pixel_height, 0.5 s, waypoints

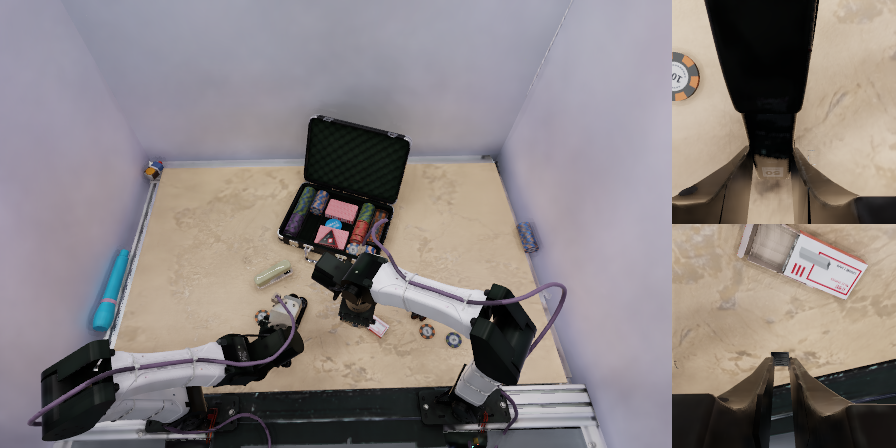R 52 896 323, 7 97 22, 97 -2 -26, 11. L -125 965 292, 19 75 63, 95 2 -31, 24. Camera 1000, 0 83 55, 100 -1 0

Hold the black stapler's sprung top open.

R333310097500500501493 L281343032533495490476
